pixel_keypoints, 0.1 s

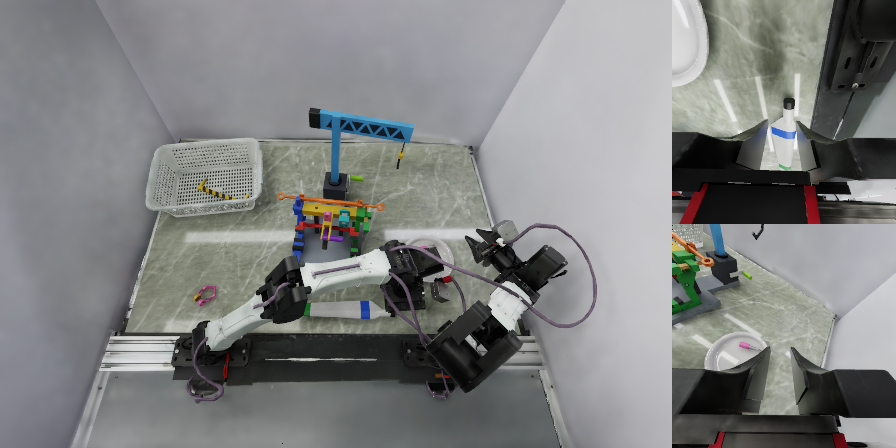R 374 30 894, -45 -71 54, 85 -53 1, 33. L 156 215 907, 24 57 79, -2 81 -58, 46. Camera 952, 2 -50 -86

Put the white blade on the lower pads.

R669568500630523500644510500 L550593498554637499552608496
